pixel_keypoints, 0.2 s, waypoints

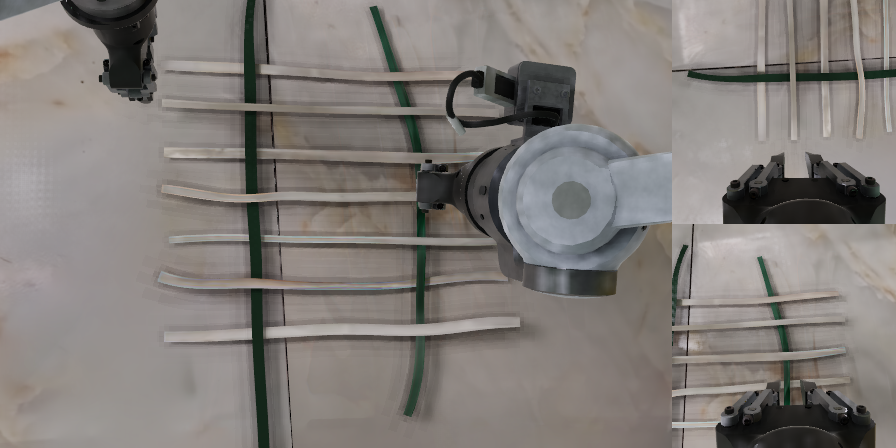R 92 -36 901, -18 -8 98, 98 5 19, 23. L -168 -122 869, -6 26 96, 4 96 -26, 24. Camera 872, 20 -27 -94

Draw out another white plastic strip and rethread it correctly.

R641451498573440498623445499 L288199500308330499309255500
